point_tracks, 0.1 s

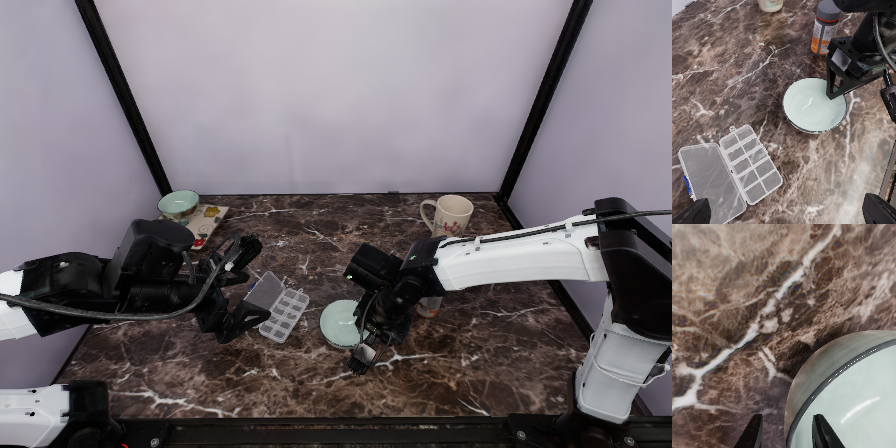R 69 224 659, -24 65 72, -85 -50 17, 31. L -144 123 551, 66 20 72, 54 54 -64, 92. Camera 655, -1 -76 -65
0: (391.2, 306.4, 0.572)
1: (380.9, 340.4, 0.655)
2: (359.1, 326.5, 0.663)
10: (180.7, 293.0, 0.464)
11: (264.8, 319.9, 0.514)
12: (240.0, 274.8, 0.587)

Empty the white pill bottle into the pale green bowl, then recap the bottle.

0: (401.7, 289.6, 0.533)
1: (387.5, 327.0, 0.617)
2: (364.6, 311.6, 0.625)
10: (180.9, 292.9, 0.464)
11: (264.9, 319.9, 0.515)
12: (240.2, 274.9, 0.587)
